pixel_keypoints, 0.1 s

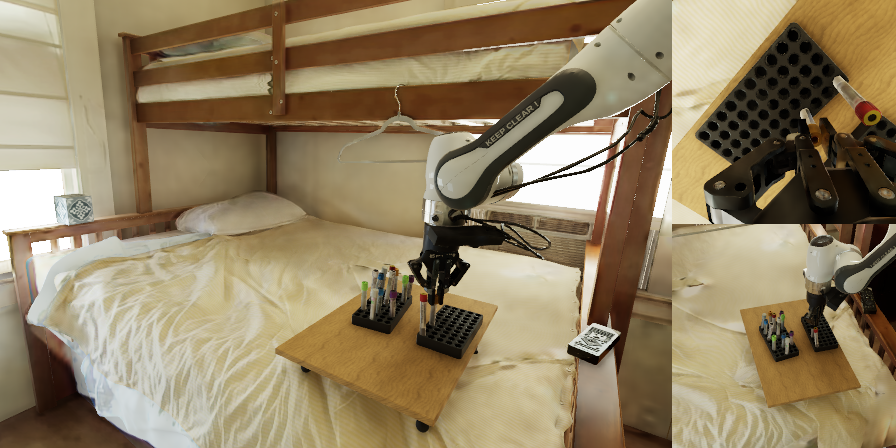R 216 161 785, -3 98 22, -99 0 -16, 16. Camera 617, 3 -98 -22

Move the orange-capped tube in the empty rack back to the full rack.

R607505484606586482597587485
